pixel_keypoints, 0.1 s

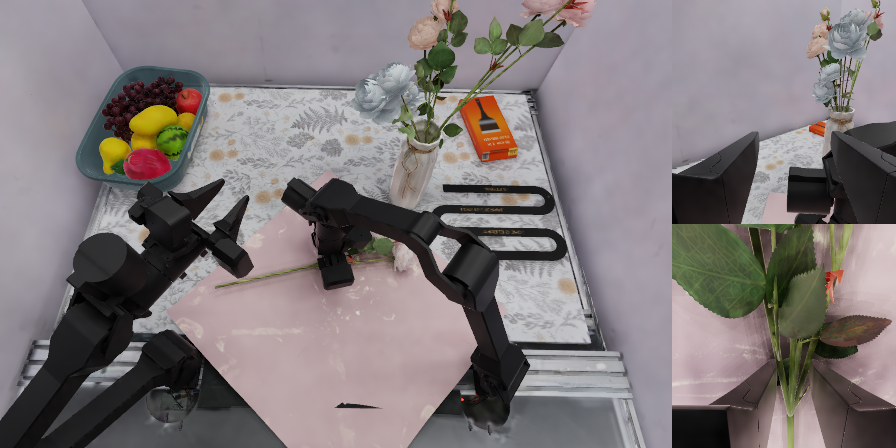R -20 80 887, -6 50 86, 24 85 -48, 16. L -155 -44 582, 58 -72 38, 81 52 -26, 44. Camera 845, 1 -46 -89

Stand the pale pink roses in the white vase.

R494513492490546489492557497 L336547500413473499379439501
